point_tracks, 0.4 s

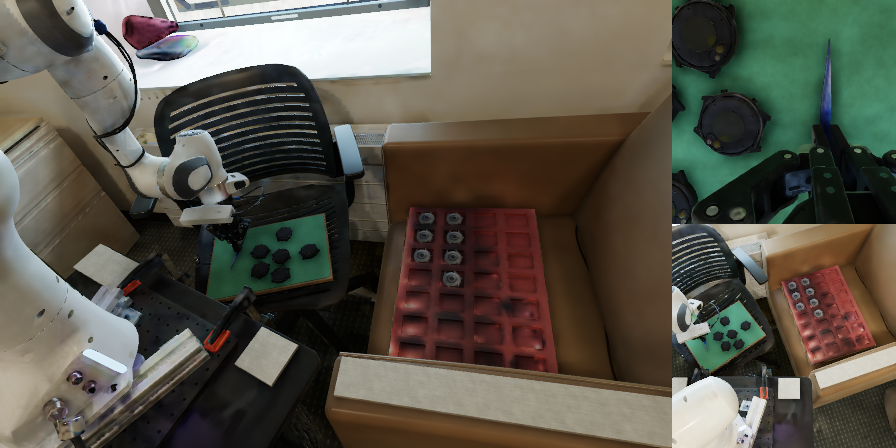R -280 64 1119, 18 81 55, -97 5 25, 8. Camera 545, -19 -68 -71
0: (223.0, 211.6, 1.053)
1: (241.9, 246.5, 1.116)
2: (233.0, 246.8, 1.123)

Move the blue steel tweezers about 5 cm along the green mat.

0: (219.7, 216.6, 1.030)
1: (233.5, 253.0, 1.094)
2: (228.3, 251.0, 1.104)
